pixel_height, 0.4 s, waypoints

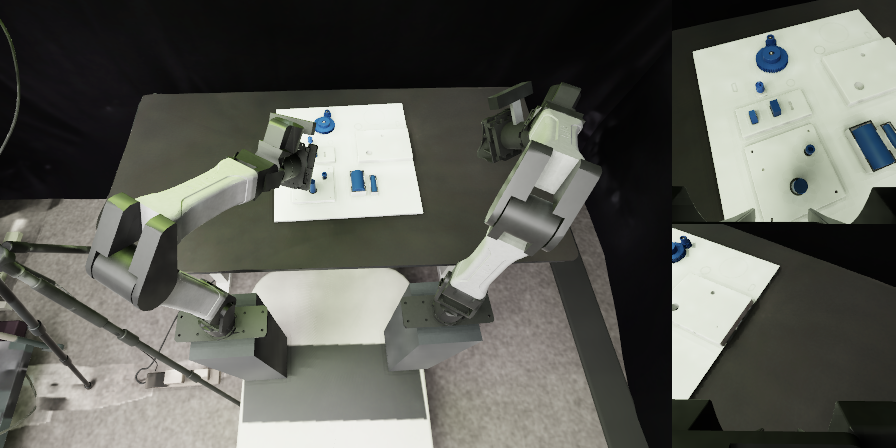R 359 714 564, -34 71 62, 87 0 49, 28. L -96 728 500, 21 72 67, 96 0 -29, 45. Camera 830, -1 89 46, 100 1 0

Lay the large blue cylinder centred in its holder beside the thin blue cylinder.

R486153116500500500499 L290178112502507500499
